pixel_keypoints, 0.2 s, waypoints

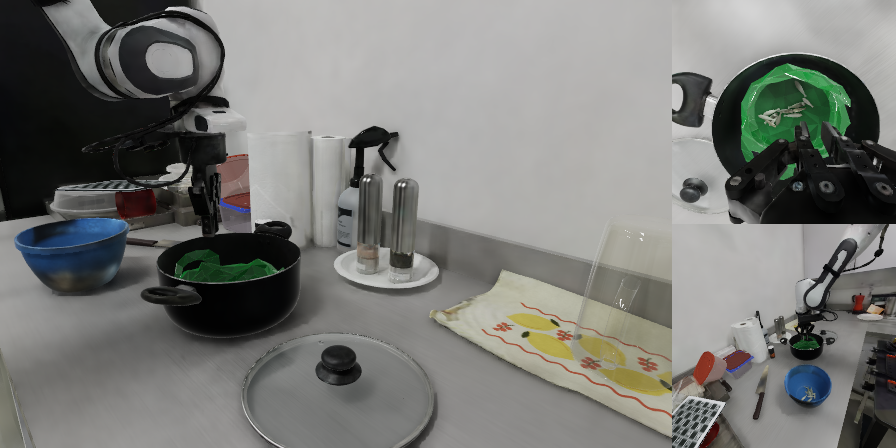R -221 7 730, -1 96 28, -4 -28 96, 22. Camera 368, 2 -96 -29

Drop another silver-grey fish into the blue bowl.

R382421515390526518382515514
